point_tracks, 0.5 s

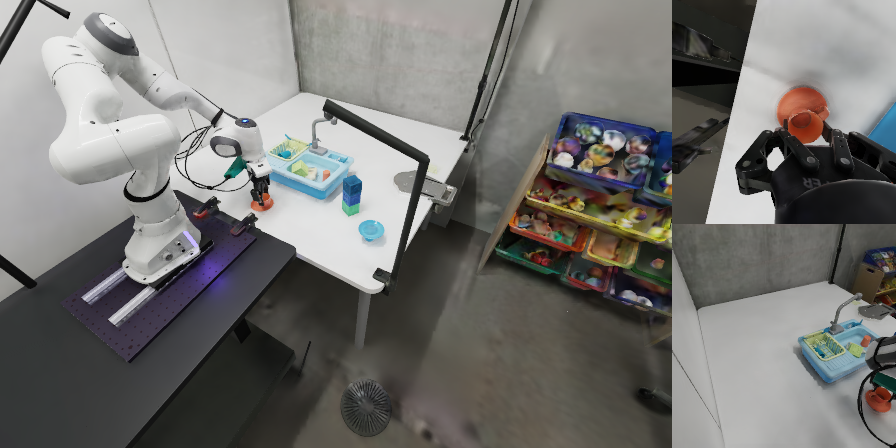R -305 -104 1246, 1 70 71, 19 -70 69, 58. Camera 848, -1 -70 -71
0: (258.3, 176.0, 1.161)
1: (260.5, 205.3, 1.219)
2: (267.1, 193.5, 1.273)

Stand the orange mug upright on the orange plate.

0: (256.6, 174.4, 1.156)
1: (260.5, 200.8, 1.229)
2: (263.8, 194.9, 1.255)
